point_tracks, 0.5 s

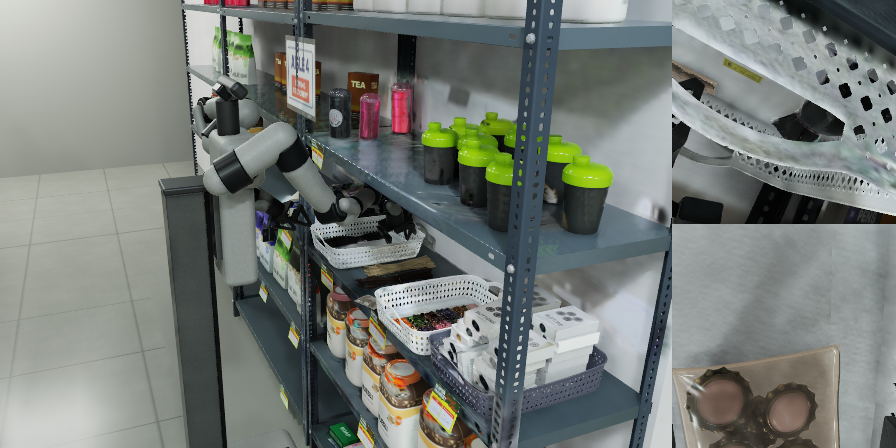R 209 59 2115, 16 77 62, 89 -38 24, 64. L -114 5 2022, 73 50 46, -59 14 79, 89. Camera 815, 0 -94 -34
0: (394.3, 213.6, 2.041)
1: (387.2, 246.3, 2.105)
2: (408.8, 236.5, 2.125)
10: (271.6, 206.3, 1.967)
11: (291.5, 227.9, 2.065)
12: (310.0, 223.1, 1.979)

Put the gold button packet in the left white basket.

0: (393.8, 210.0, 2.038)
1: (386.7, 242.7, 2.102)
2: (408.0, 233.0, 2.123)
